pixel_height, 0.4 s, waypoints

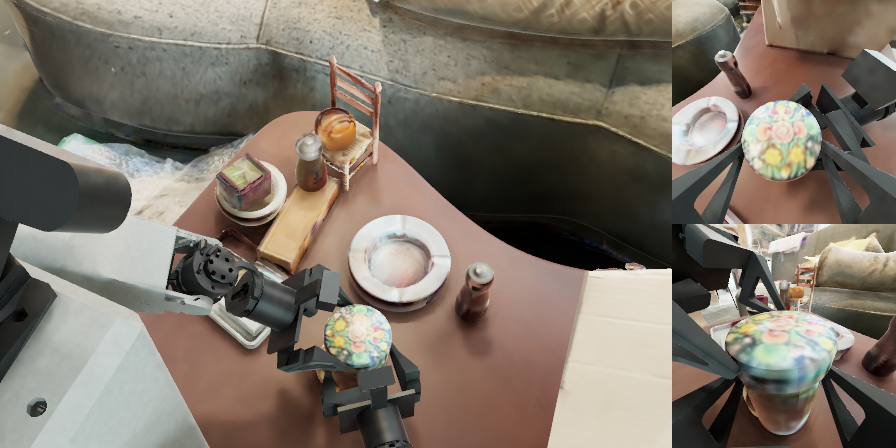R 15 1016 421, -25 14 96, 97 1 25, 87. L -8 969 434, 79 60 -10, -13 0 -99, 88. Camera 1095, -1 85 53, 100 2 0

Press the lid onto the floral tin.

R359357078499499500460 L342341108500500501459
